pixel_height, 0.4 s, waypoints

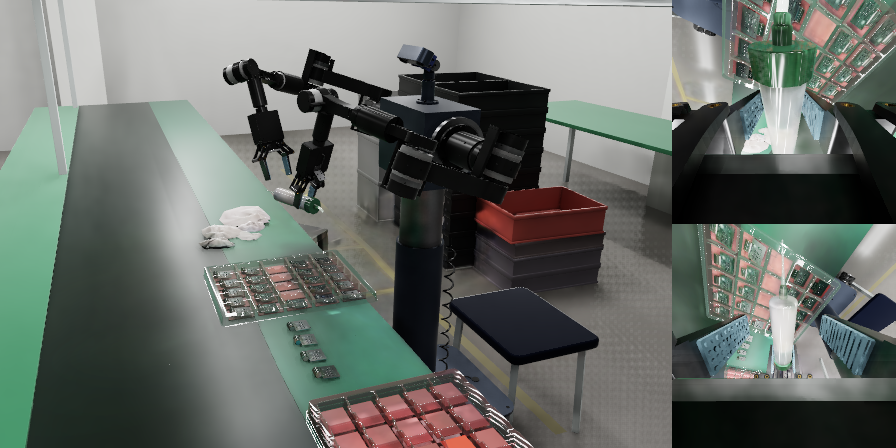R -182 533 1898, 24 94 -23, 71 0 71, 77. L -100 589 1812, -24 94 24, -71 0 -70, 43. Camera 859, 0 34 94, 100 0 0

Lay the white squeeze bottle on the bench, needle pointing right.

R278175330500500500502 L303203267501501499490
